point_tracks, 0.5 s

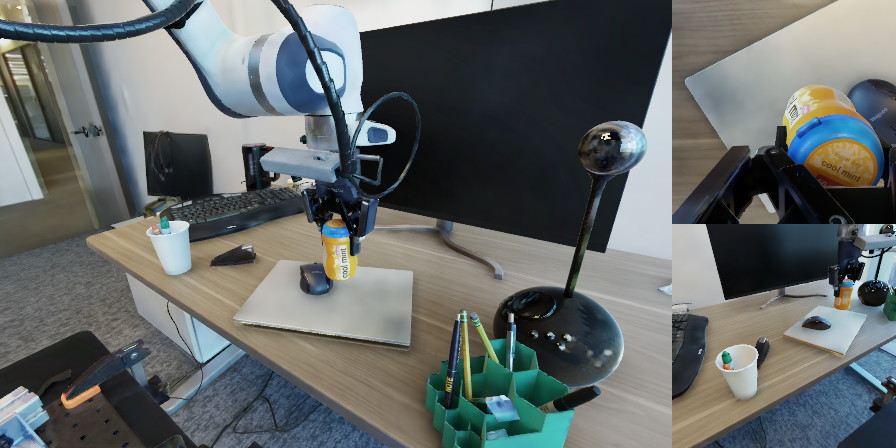R 8 37 565, 5 92 38, -77 -20 60, 58. Camera 383, -3 -93 -37
0: (337.1, 177.6, 0.519)
1: (359.1, 251.2, 0.541)
2: (323.8, 240.3, 0.588)

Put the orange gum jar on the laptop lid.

0: (336.7, 175.5, 0.519)
1: (347.5, 246.6, 0.553)
2: (330.7, 241.3, 0.575)
